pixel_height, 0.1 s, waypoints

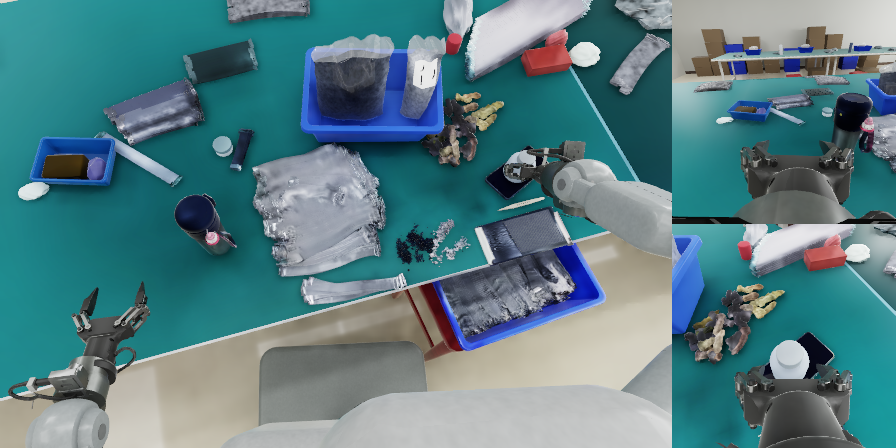R 477 982 542, 2 82 57, 100 0 -4, 89. L -426 845 201, -12 42 90, 99 0 14, 89. Camera 1035, 0 93 37, 100 0 0

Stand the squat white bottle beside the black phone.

R521168046500500500500 L120287190500500500501
